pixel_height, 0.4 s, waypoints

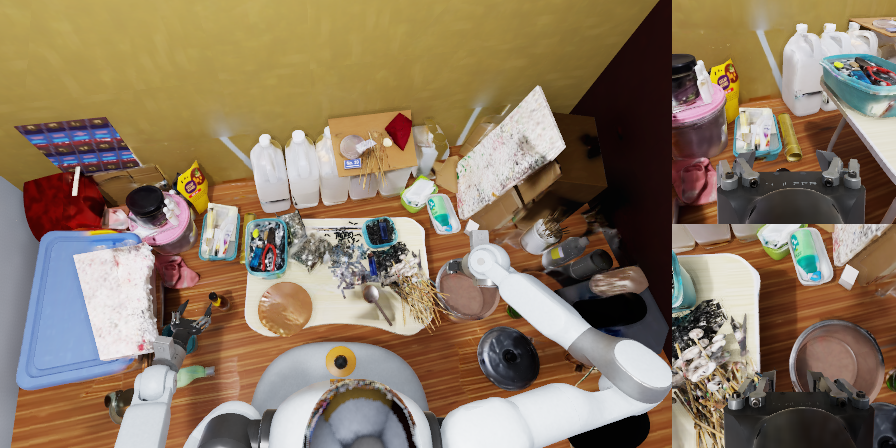R 401 1205 415, 1 96 26, 100 0 -2, 37. L -412 1283 322, 12 50 86, 99 0 -14, 75. Camera 1593, 2 90 43, 100 -2 0

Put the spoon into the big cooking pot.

R409291380500444500499 L200303310500500500501
